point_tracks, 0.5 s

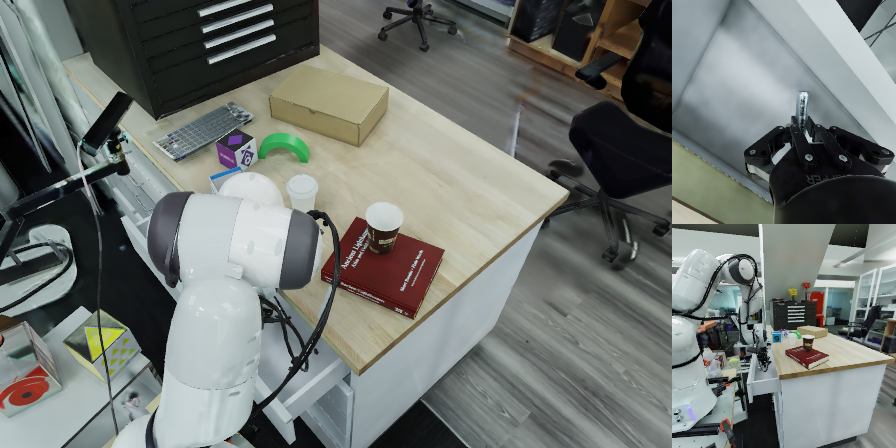R -208 253 1276, 7 68 73, -99 -3 13, 21. Camera 1017, 0 -66 -75
0: (242.9, 297.7, 1.188)
1: (260.7, 325.6, 1.273)
2: (245.0, 324.8, 1.278)

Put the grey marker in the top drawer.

0: (243.1, 304.6, 1.207)
1: (257.3, 330.8, 1.294)
2: (249.6, 330.4, 1.297)
